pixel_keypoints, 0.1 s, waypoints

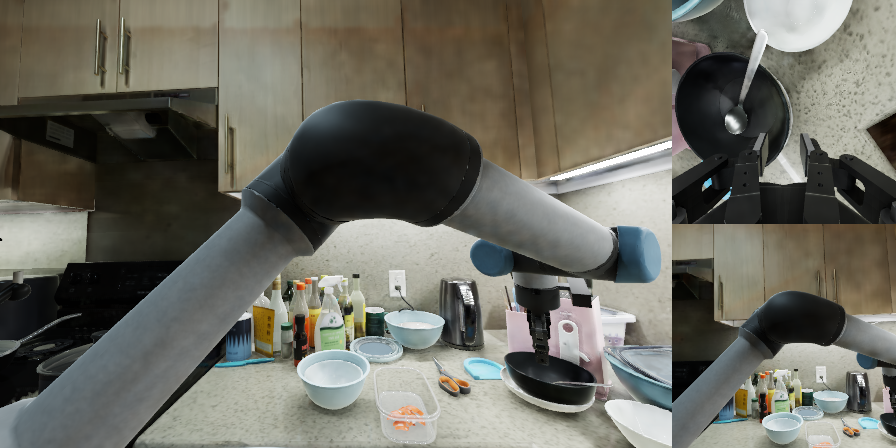R 452 278 534, 16 98 9, -62 17 -77, 30. Camera 398, -3 -100 7

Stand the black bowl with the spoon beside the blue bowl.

R700623501706691499706710499
